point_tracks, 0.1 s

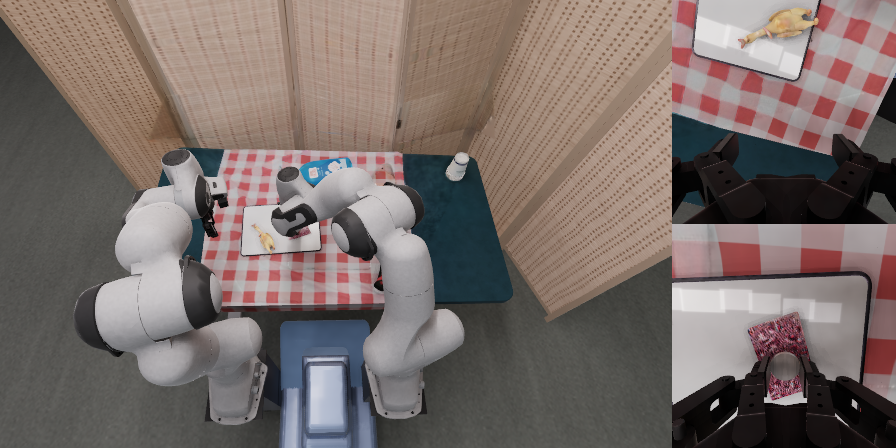R -149 13 1397, -1 51 86, 5 86 -51, 27. L -405 -1 1191, -1 51 86, 33 81 -48, 85. Camera 1251, 1 -51 -86
0: (294.3, 210.5, 1.293)
1: (297.2, 222.2, 1.408)
2: (297.2, 232.7, 1.385)
10: (201.3, 203.2, 1.088)
11: (215.1, 237.0, 1.166)
12: (209.9, 211.0, 1.216)

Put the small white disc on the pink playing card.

0: (294.4, 211.6, 1.301)
1: (297.2, 226.1, 1.409)
2: (297.2, 230.6, 1.399)
10: (201.2, 203.2, 1.088)
11: (215.1, 237.0, 1.166)
12: (209.9, 211.0, 1.216)
